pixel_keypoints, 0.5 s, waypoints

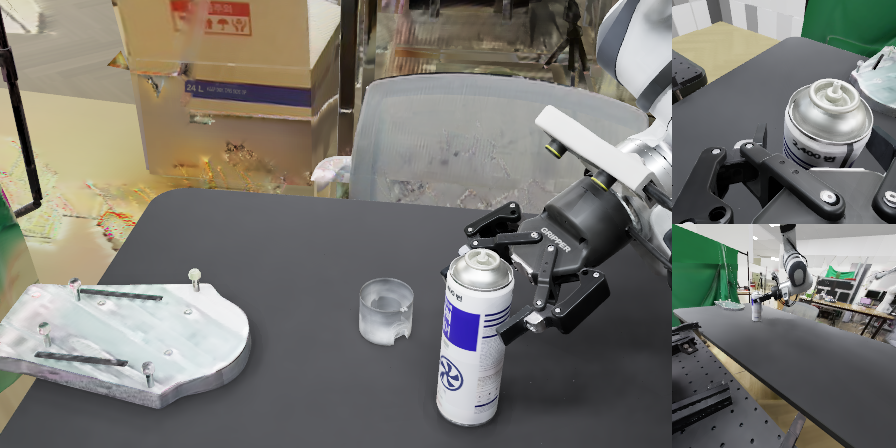R 123 78 788, -81 57 -10, -44 -49 75, 84. Camera 617, 0 -84 -54

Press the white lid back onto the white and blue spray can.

R782493531714644535652554534
